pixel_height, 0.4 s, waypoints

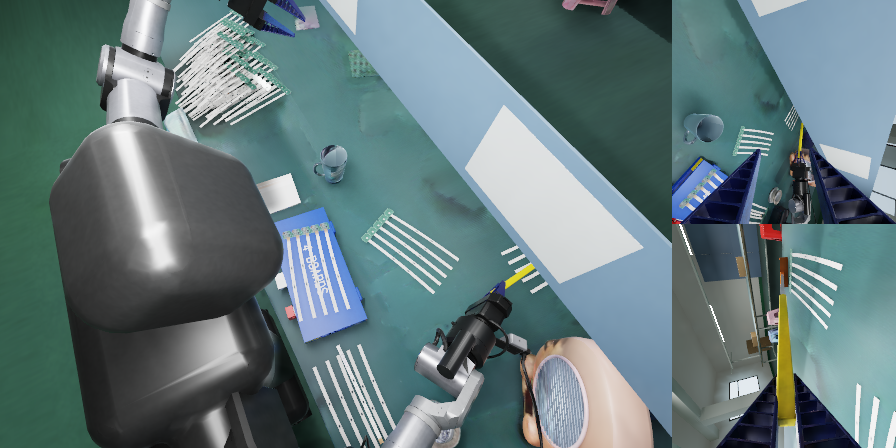R 408 810 209, 69 29 66, -25 95 -16, 15. L -90 495 729, 82 57 -1, 56 -82 -12, 50. Camera 969, 0 91 42, 100 0 0

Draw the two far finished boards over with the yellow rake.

R488296153499500502485 L295024476500499501501
